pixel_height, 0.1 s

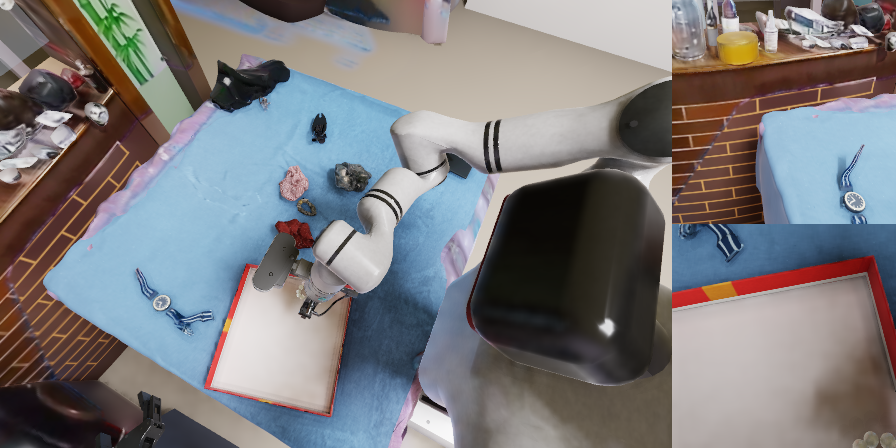R -54 674 114, -21 98 -1, 35 9 93, 9. L -300 524 -84, -61 57 54, 66 -1 75, 64. Camera 756, 0 92 40, 100 0 0

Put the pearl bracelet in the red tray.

R306319082498487501493
